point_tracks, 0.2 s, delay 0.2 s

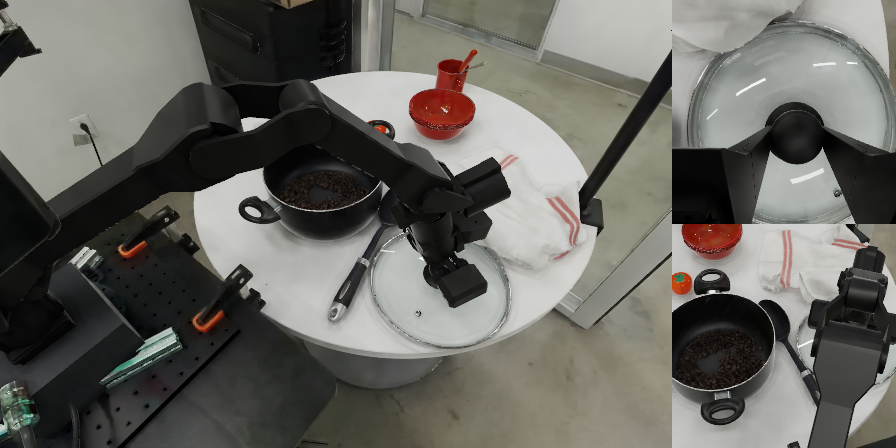R 181 77 641, 32 53 78, 34 71 -62, 40. Camera 599, -4 -64 -76
0: (432.6, 233.0, 0.547)
1: (432.3, 255.2, 0.660)
2: (450.3, 282.7, 0.623)

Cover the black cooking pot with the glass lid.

0: (438.7, 224.3, 0.521)
1: (444.4, 257.7, 0.621)
2: (450.7, 267.1, 0.609)
